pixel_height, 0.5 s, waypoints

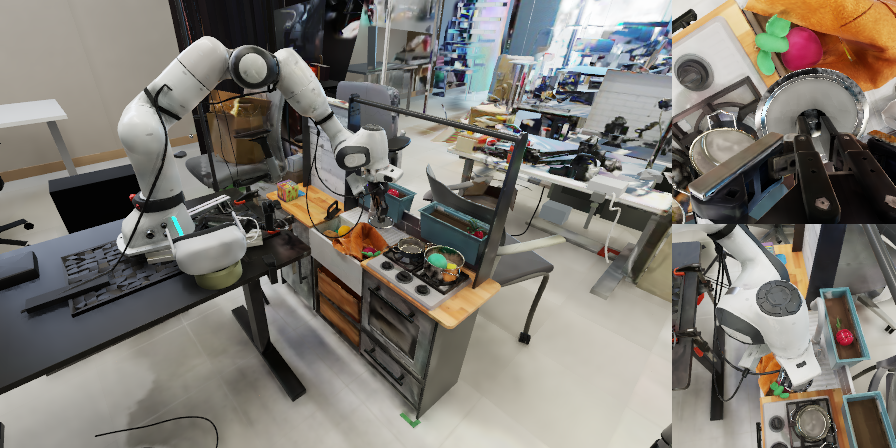R 165 645 1107, 14 99 3, -18 -1 98, 16. Camera 890, 0 52 85, 100 0 0

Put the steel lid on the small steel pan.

R397225234498499501484
